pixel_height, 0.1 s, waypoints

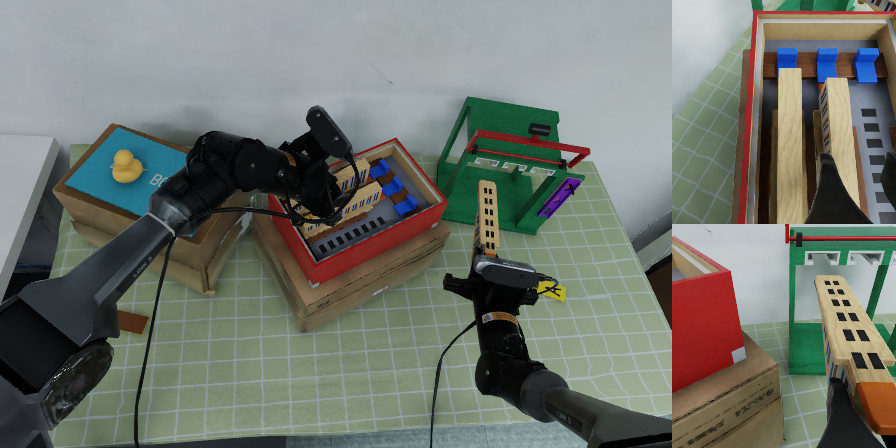R 311 671 345, 14 30 94, 99 1 -15, 18. L 50 577 401, 59 73 34, 51 -1 -86, 31. Camera 849, 8 86 51, 100 -9 0

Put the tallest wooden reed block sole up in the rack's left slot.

R486248184505499499486 L337191272499501500498
